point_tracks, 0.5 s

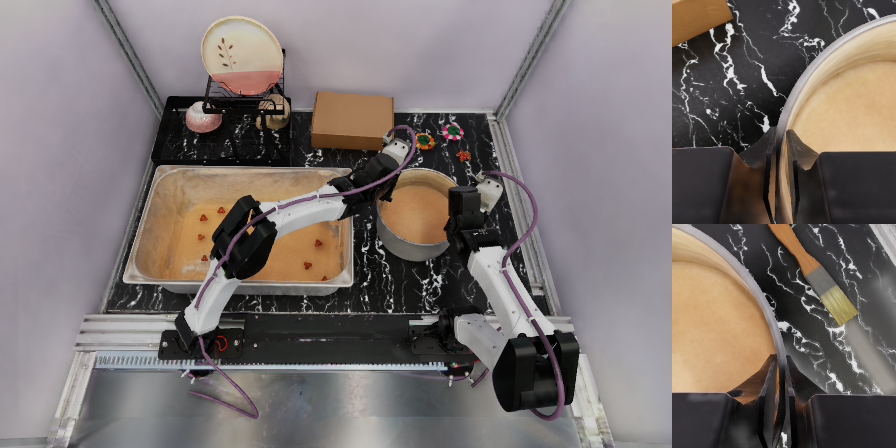R 323 -1 932, 41 -29 87, 85 46 -25, 6. L 141 -114 993, 46 -41 79, 85 46 -26, 7. Camera 937, 0 -48 -88
0: (456.9, 238.7, 0.828)
1: (458.2, 221.3, 0.935)
2: (467.6, 225.9, 0.929)
10: (371.0, 197.6, 0.899)
11: (392.7, 184.2, 0.990)
12: (383.7, 179.9, 0.997)

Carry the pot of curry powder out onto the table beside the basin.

0: (454.0, 237.0, 0.846)
1: (450.7, 218.0, 0.956)
2: (468.0, 226.1, 0.944)
10: (365.8, 199.3, 0.914)
11: (389.5, 188.2, 1.005)
12: (374.4, 180.9, 1.016)
